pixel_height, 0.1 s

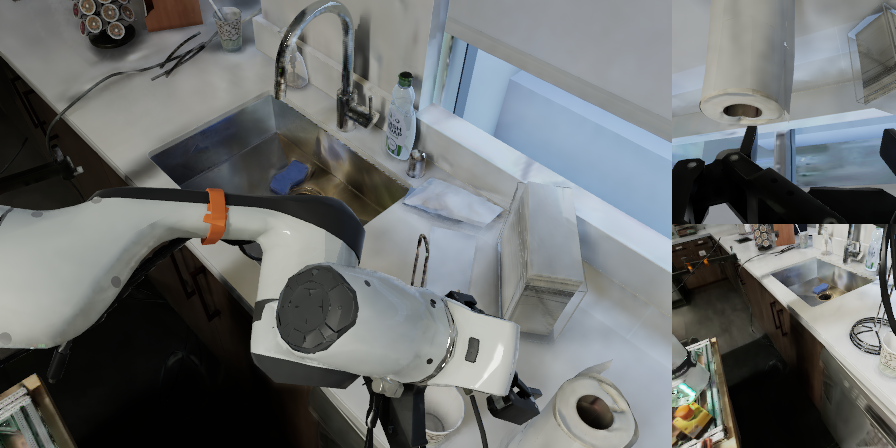R 213 595 297, 68 70 22, -31 0 95, 88. Camera 932, 0 76 65, 100 0 0

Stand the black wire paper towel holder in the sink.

R497332361500503502500
